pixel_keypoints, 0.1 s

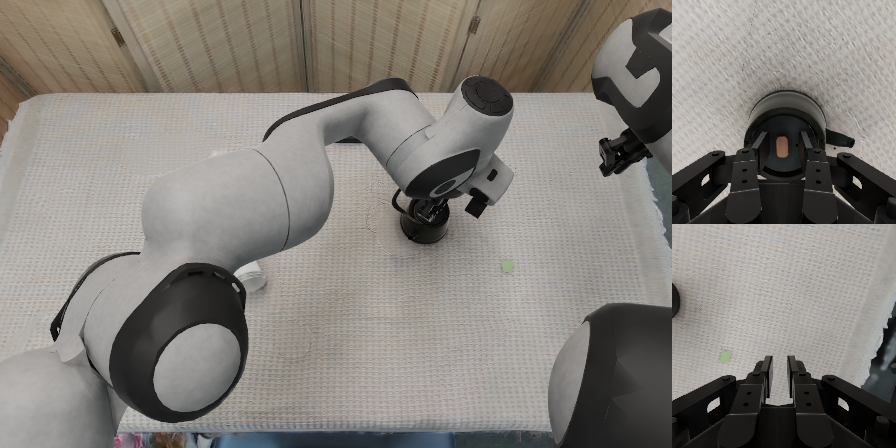R 447 -95 722, 0 39 92, 97 -21 8, 14. L 189 -32 867, 0 40 92, -60 73 -32, 28. Camera 856, 0 -39 -92

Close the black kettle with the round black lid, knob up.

R827344500769415500786408500 L611429500589490500604460502
